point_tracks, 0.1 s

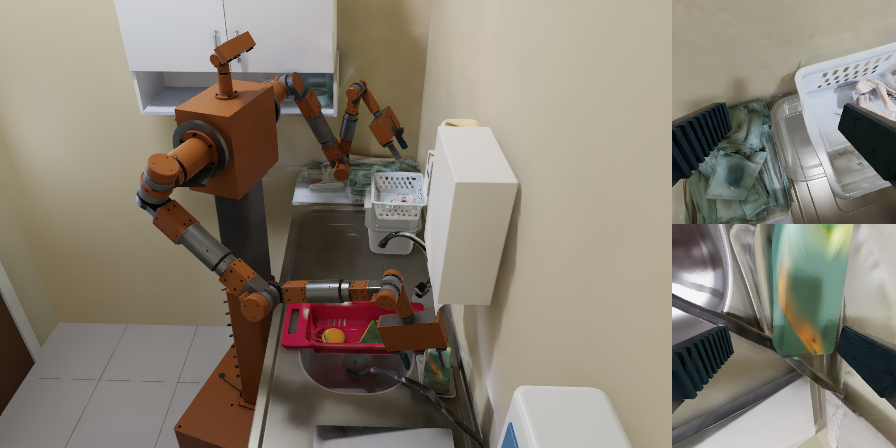R 233 364 1348, 35 81 47, 91 -16 -39, 88. L 247 -280 1963, 55 78 30, -34 54 -77, 88. Camera 1306, 0 -83 -56
0: (412.3, 329.9, 1.292)
1: (405.3, 363.9, 1.369)
2: (445.3, 361.7, 1.327)
10: (384.4, 124.4, 1.927)
11: (397.3, 156.9, 1.921)
12: (404.1, 144.8, 2.005)

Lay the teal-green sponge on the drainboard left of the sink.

0: (418.3, 332.4, 1.291)
1: (410.8, 366.5, 1.367)
2: (451.1, 364.6, 1.324)
10: (384.4, 124.4, 1.927)
11: (397.3, 156.9, 1.921)
12: (404.1, 144.9, 2.005)
